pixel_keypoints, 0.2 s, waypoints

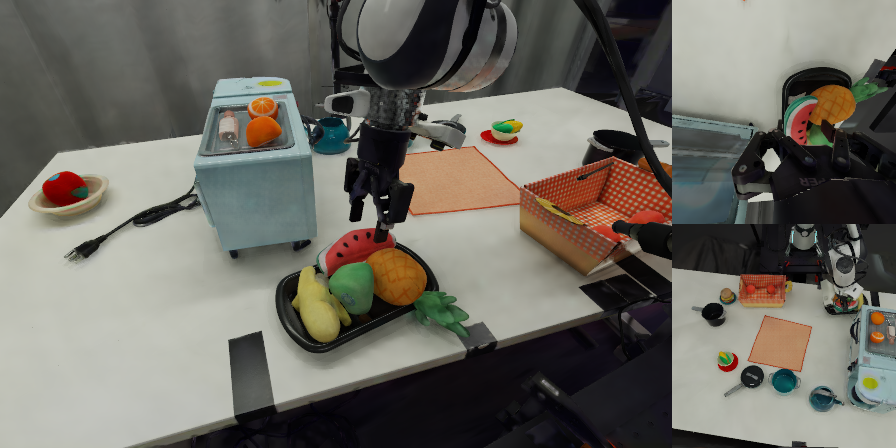R 51 7 536, -12 89 43, 47 44 -77, 72. Camera 437, -3 -78 -63

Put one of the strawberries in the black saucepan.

R612373417576467447598510435
